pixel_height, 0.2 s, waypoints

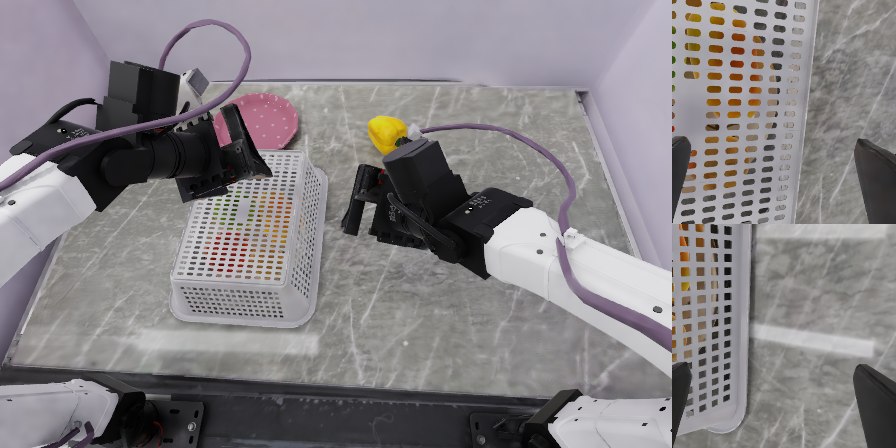R 38 554 310, -35 73 59, 90 43 0, 86. L -162 483 359, 35 73 59, 90 -44 2, 85. Camera 680, -3 87 49, 100 3 0

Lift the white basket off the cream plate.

R324199156511514500500 L201182187498511500501
